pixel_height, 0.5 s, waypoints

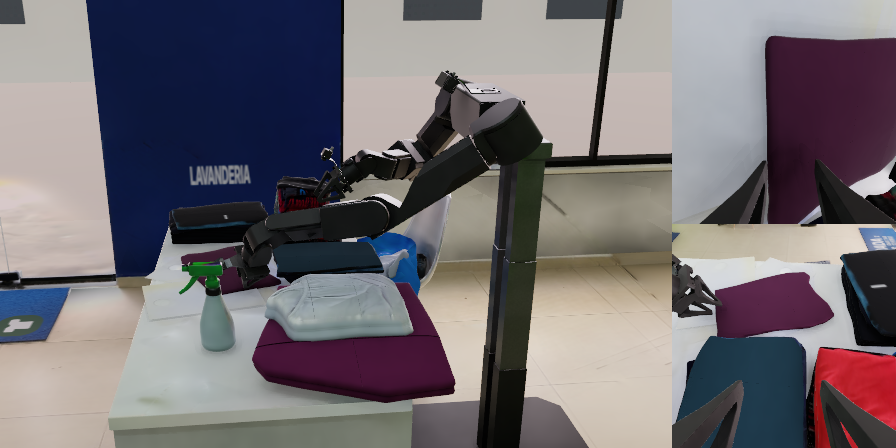R -48 650 2022, -81 57 -14, -17 0 98, 59. L -247 817 1801, -32 85 43, -41 -53 74, 36. Camera 853, 0 34 94, 100 0 0

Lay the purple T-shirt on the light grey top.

R320196203500500500501 L247282026501499500501
